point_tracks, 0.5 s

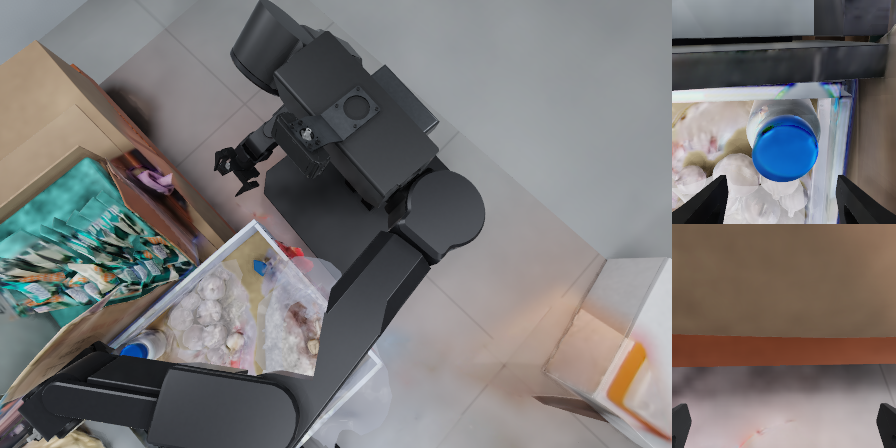R -337 -134 1024, -69 54 48, -63 -77 -4, 99. L -405 267 617, -14 10 99, -67 -74 -2, 60. Base. Camera 801, 0 -15 -99
0: (249.6, 156.5, 0.966)
1: (240.2, 196.0, 1.026)
2: (215.5, 166.2, 1.021)
10: (80.2, 392.2, 0.499)
11: (105.5, 350.4, 0.616)
12: (134.8, 381.7, 0.618)
base: (0.000, 0.000, 0.000)

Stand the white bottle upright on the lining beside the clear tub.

0: (249.6, 156.6, 0.966)
1: (240.2, 196.0, 1.026)
2: (215.4, 166.2, 1.021)
10: (80.5, 390.7, 0.501)
11: (105.2, 349.2, 0.618)
12: (135.0, 380.0, 0.621)
